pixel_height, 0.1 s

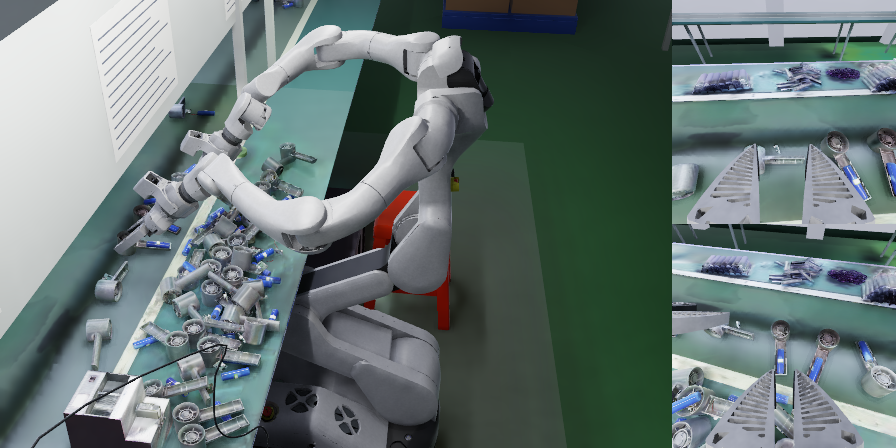R -422 1093 1695, -61 79 -8, -12 0 99, 25. L -529 1092 1526, -74 66 14, 20 1 98, 71. Base. Camera 1234, 0 56 83, 100 0 0

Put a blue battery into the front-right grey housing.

done
